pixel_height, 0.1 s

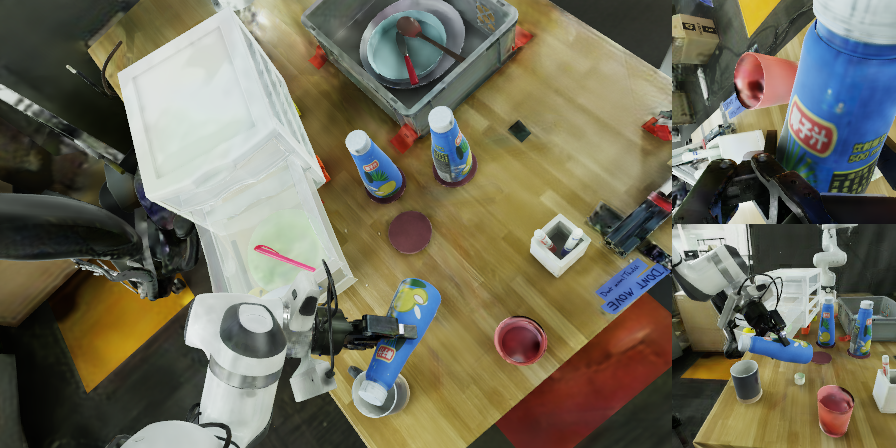R -174 833 68, 77 64 -5, -64 76 -12, 67. Camera 979, -32 90 30, 94 33 0

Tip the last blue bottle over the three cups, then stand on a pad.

R410339158453503523460
